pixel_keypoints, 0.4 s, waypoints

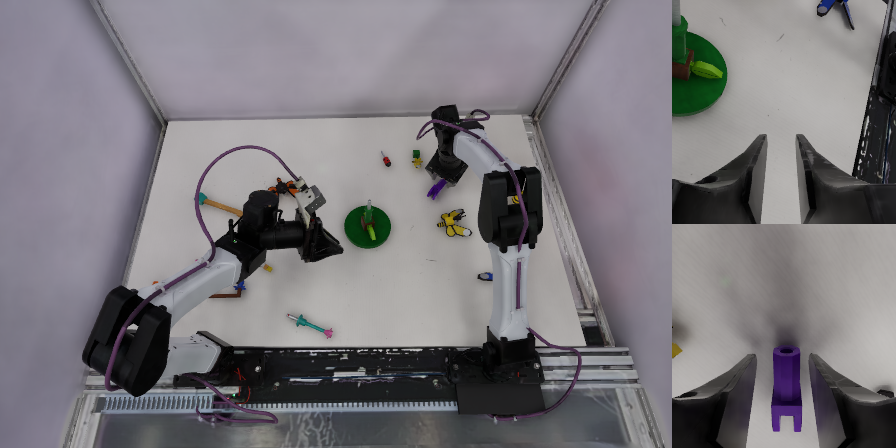R 297 -126 1130, 26 15 95, 78 54 -30, 41. L 0 45 897, 93 -6 37, 34 54 -77, 21. Camera 968, -3 -48 -88

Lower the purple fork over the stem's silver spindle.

R606416504595426505617445502 L447537500502538503497524497
